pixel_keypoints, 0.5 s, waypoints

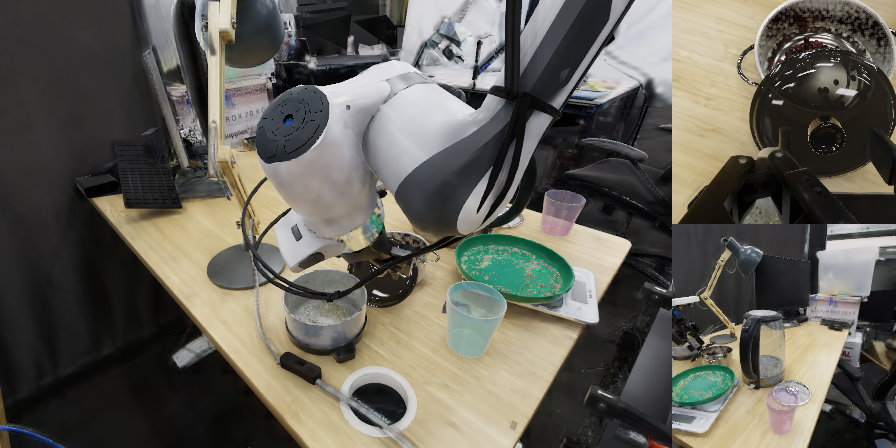R 66 68 572, 30 43 85, 89 20 -41, 60. Camera 406, -2 -87 -49

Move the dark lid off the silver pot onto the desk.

R525520514519555513567576509
